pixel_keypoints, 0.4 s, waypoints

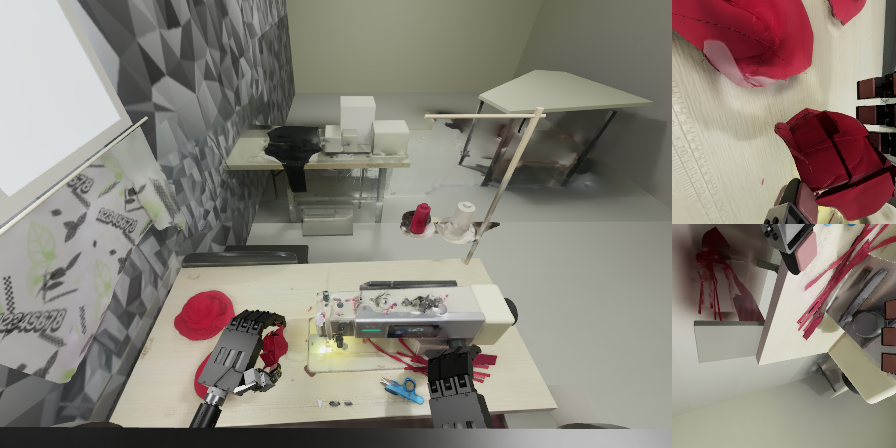R 298 447 660, -28 12 95, 69 -66 29, 106, tips -34 87 165, 41 198 217, 36 224 192, 34 245 163. L -181 376 786, 93 -7 36, 36 35 -87, 94, tips -30 -94 161, 14 -194 196, 5 -218 172, 3 -236 141. Base. Camera 884, -1 -73 -68

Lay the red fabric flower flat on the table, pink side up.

R666825500608813500638745500t500500500i501499499m500500500r500500500 L415672600456654597448632583i500500500m500500500
